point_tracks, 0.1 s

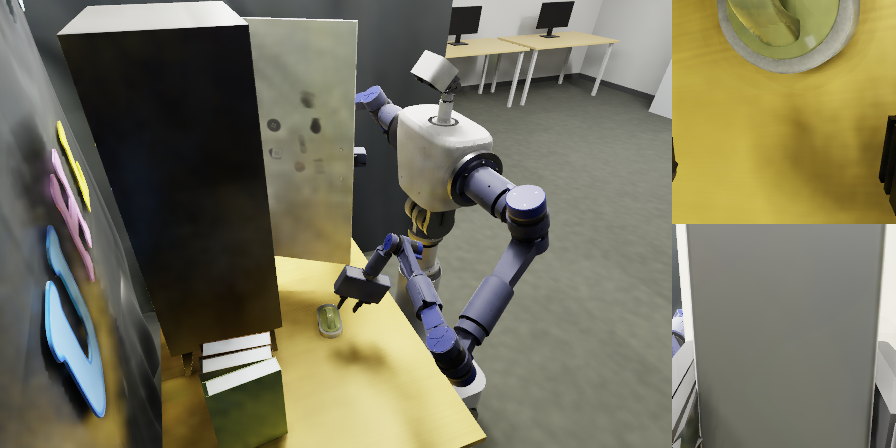R 24 -182 1283, -1 42 -91, -100 0 1, 31. L 36 260 1282, -40 73 55, 91 27 31, 46. Camera 1071, 0 -83 -56
0: (343.3, 155.8, 1.392)
1: (351.7, 166.0, 1.283)
2: (335.5, 166.0, 1.284)
10: (364.5, 281.8, 1.217)
11: (357.1, 309.1, 1.293)
12: (338.0, 304.9, 1.272)

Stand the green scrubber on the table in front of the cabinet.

0: (344.4, 157.4, 1.381)
1: (346.4, 168.0, 1.272)
2: (339.9, 167.9, 1.273)
10: (364.3, 282.3, 1.218)
11: (356.6, 309.5, 1.294)
12: (337.6, 305.0, 1.273)
